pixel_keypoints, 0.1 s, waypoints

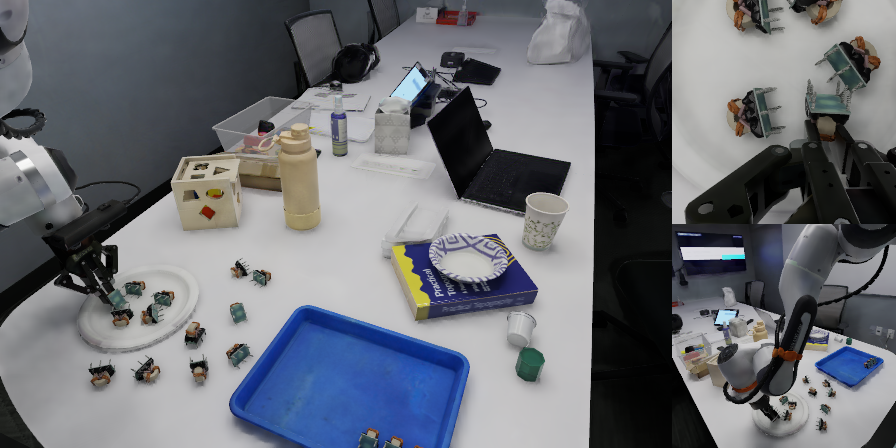R -461 145 902, 32 85 42, -43 52 -74, 15. Camera 641, -4 -83 -56

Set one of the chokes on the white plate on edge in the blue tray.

R232518458271591455262601466
